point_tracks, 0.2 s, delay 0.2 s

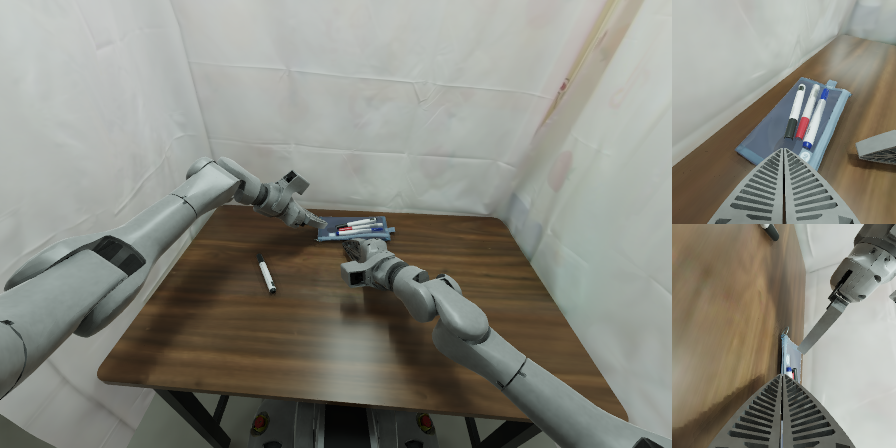R 32 60 783, -41 -22 88, -8 -96 -28, 0. L -41 1 849, 61 30 73, 53 53 -66, 0. Base. Camera 567, 0 -78 -62
0: (368.8, 258.5, 0.677)
1: (347.3, 247.9, 0.785)
2: (346.9, 241.4, 0.780)
10: (295.5, 211.4, 0.761)
11: (324.6, 226.1, 0.842)
12: (321.4, 222.7, 0.855)
base: (0.000, 0.000, 0.000)

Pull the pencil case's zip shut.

0: (341.1, 262.1, 0.657)
1: (331.5, 251.7, 0.774)
2: (330.8, 245.0, 0.769)
10: (295.3, 214.1, 0.763)
11: (324.1, 229.0, 0.844)
12: (320.9, 225.6, 0.858)
